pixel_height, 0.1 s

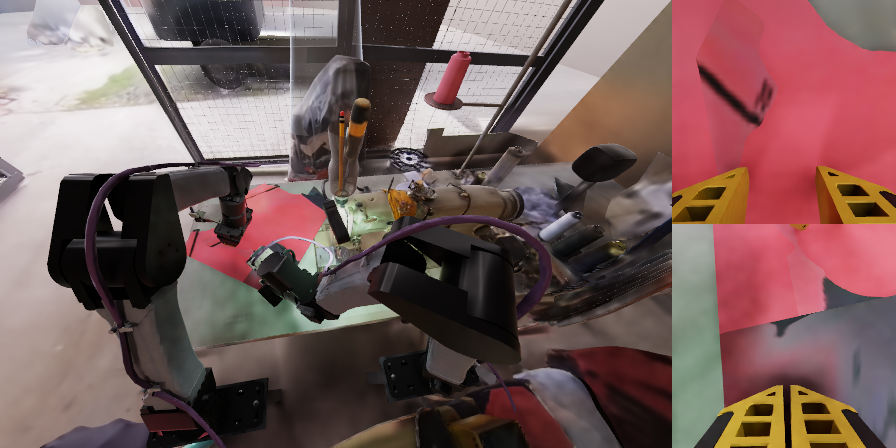R -158 546 228, -63 63 45, 58 1 81, 0. L -281 543 359, -29 96 4, 15 0 99, 36. Camera 561, 4 80 60, 100 -5 0

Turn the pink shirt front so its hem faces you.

R270278011499501497501 L236237014498500500464
